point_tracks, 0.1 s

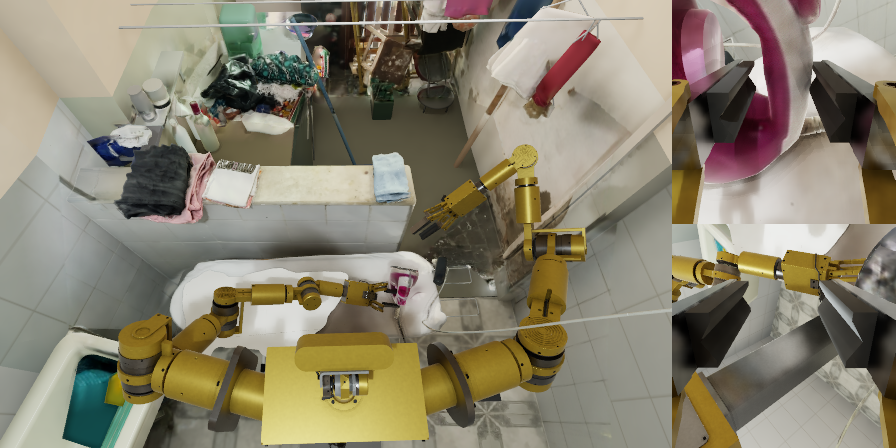R 267 28 1181, -70 59 40, 66 32 68, 44. L 232 287 1401, 89 21 41, -18 98 -11, 37. Camera 1458, 0 -48 -87
0: (449.8, 210.4, 1.133)
1: (413.8, 229.7, 1.160)
2: (423.9, 235.8, 1.203)
10: (369.9, 295.0, 1.352)
11: (395.5, 306.6, 1.398)
12: (397.8, 291.7, 1.404)

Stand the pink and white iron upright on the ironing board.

0: (449.5, 210.0, 1.131)
1: (413.4, 229.3, 1.157)
2: (423.7, 235.5, 1.202)
10: (369.9, 295.0, 1.352)
11: (396.2, 301.8, 1.400)
12: (397.1, 296.5, 1.402)
